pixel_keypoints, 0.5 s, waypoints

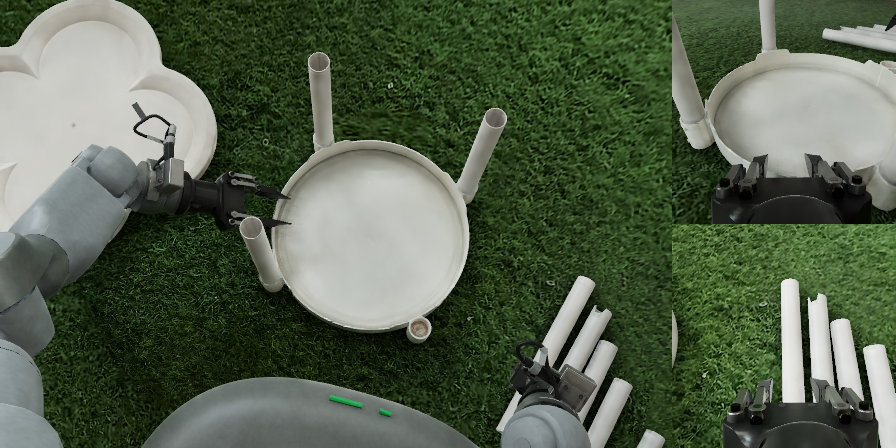R 308 215 1162, 25 -13 96, 85 50 -15, 43. L -84 -22 1267, 83 13 55, 4 96 -29, 41. Camera 1244, 0 -29 -96

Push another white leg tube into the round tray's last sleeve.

R696761547679706542713736543 L382463500449509500448451501
